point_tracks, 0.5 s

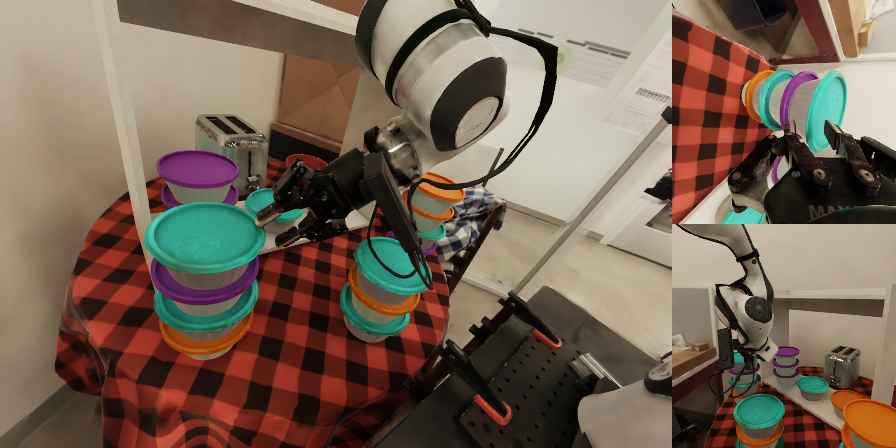R -91 9 405, -85 51 10, -45 -63 -63, 43. Camera 494, 24 -80 -56
0: (344.5, 186.0, 0.393)
1: (285.1, 243.1, 0.425)
2: (258.9, 215.7, 0.385)

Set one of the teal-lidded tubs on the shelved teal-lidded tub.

0: (336.2, 191.2, 0.395)
1: (276.5, 246.0, 0.428)
2: (249.8, 218.9, 0.386)
